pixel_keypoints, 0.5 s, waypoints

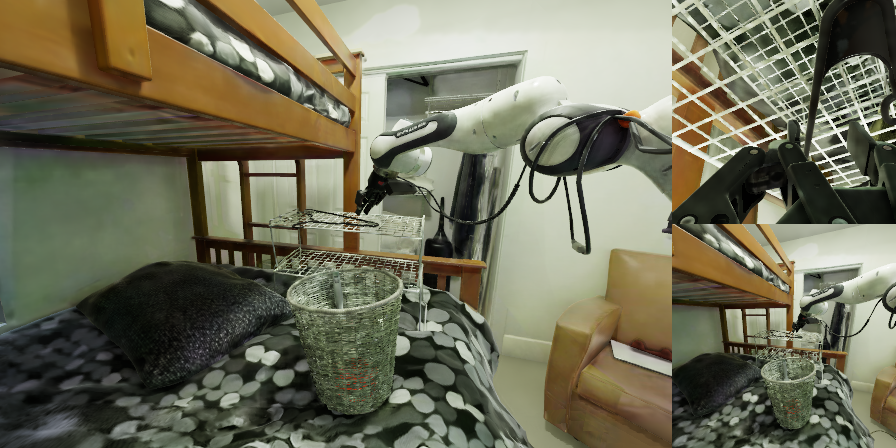R 97 -46 988, -37 75 55, -75 11 -66, 40. Camera 558, 0 -98 -20

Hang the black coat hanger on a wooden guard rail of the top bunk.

R539457518529494515520496522
